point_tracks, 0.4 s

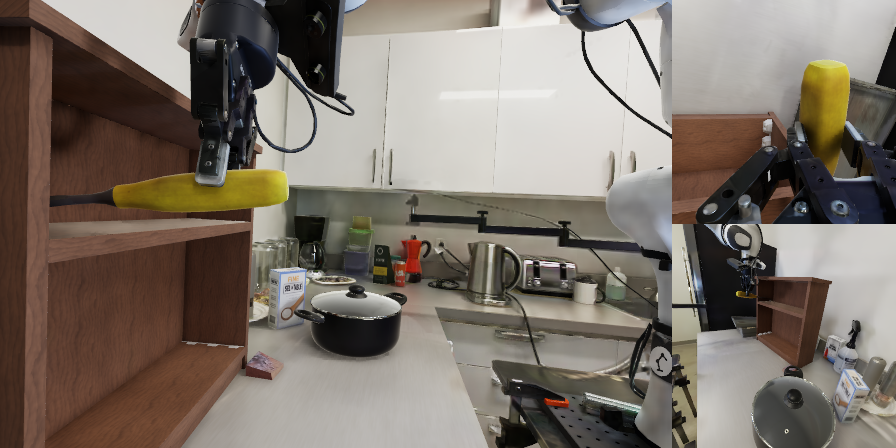R -102 -37 279, -5 97 -23, 5 -23 -97, 34. Camera 354, 5 -100 -4
0: (234.6, 61.8, 0.307)
1: (226.4, 191.2, 0.306)
2: (206.7, 168.2, 0.253)

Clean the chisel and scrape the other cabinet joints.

0: (229.4, 75.2, 0.310)
1: (217.3, 198.2, 0.292)
2: (210.0, 190.7, 0.272)
